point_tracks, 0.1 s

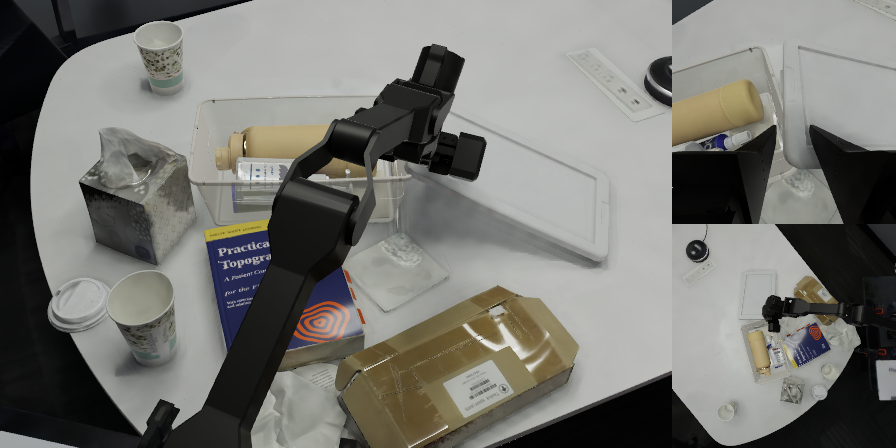R 117 -103 1182, 8 10 99, 96 25 -11, 37. Camera 922, 0 -68 -73
0: (416.6, 138.1, 1.063)
1: (396.6, 150.1, 1.185)
2: (434.0, 159.4, 1.179)

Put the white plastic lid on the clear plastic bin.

0: (417.0, 137.6, 1.063)
1: (401.0, 151.4, 1.184)
2: (428.8, 158.3, 1.180)
